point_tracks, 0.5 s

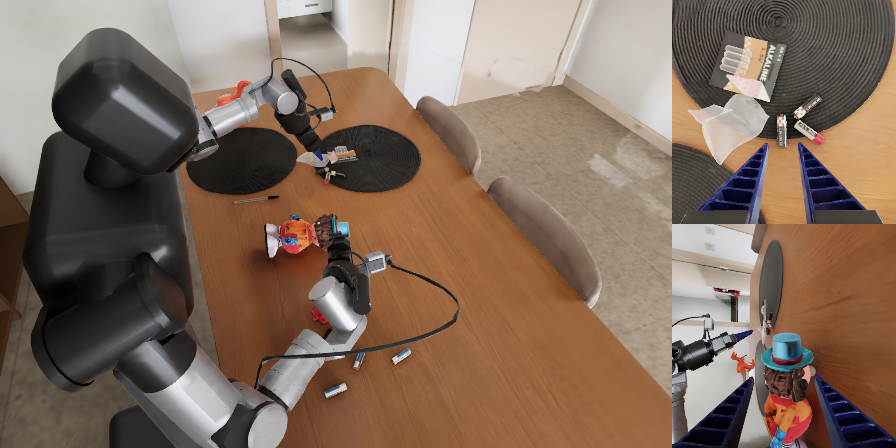R 15 53 1102, 9 -43 90, 16 89 42, 65. L -57 -227 1404, 42 45 79, 48 62 -61, 34. Camera 931, -1 -70 -72
0: (337.7, 269.1, 0.994)
1: (339.2, 230.0, 1.084)
2: (344.4, 258.8, 1.120)
10: (301.3, 132.7, 1.309)
11: (322.6, 159.7, 1.387)
12: (315.1, 151.1, 1.420)

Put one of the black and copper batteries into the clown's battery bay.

0: (339.3, 261.7, 1.035)
1: (341.5, 224.8, 1.125)
2: (346.3, 252.7, 1.160)
10: (308.3, 141.5, 1.348)
11: (327.9, 166.0, 1.431)
12: (321.8, 159.2, 1.457)
